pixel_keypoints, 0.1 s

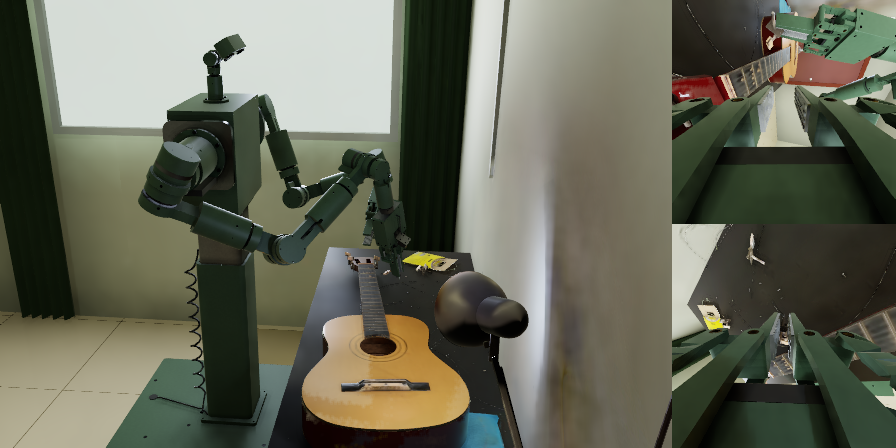R 172 126 1839, 19 76 62, -57 60 -56, 10. L 94 39 1968, -21 56 -80, -3 -82 -57, 27. Camera 891, 0 -94 -34

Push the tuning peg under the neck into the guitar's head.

R550521498559556503554563509 L538487500531508499531531501
